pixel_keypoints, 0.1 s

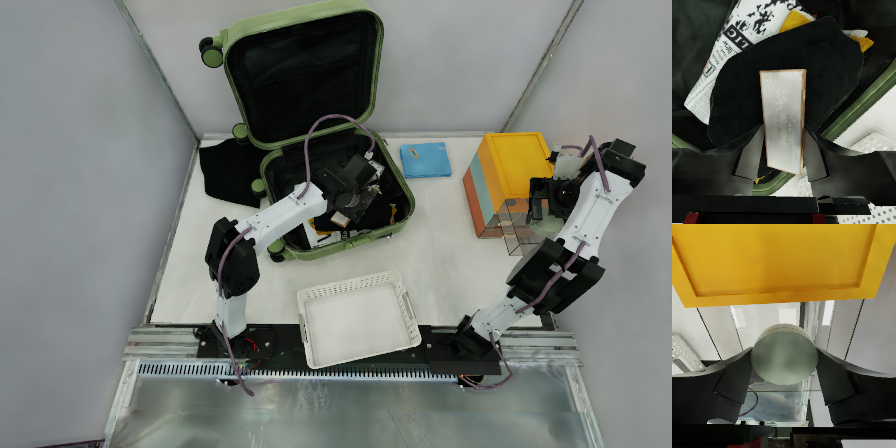R 526 -12 842, 2 18 98, 100 1 -2, 76. L 37 -44 943, 23 -3 97, 81 56 -17, 49. Camera 956, -3 -49 -87

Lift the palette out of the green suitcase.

R732489531690499527711498528 L513480462532487461525477457
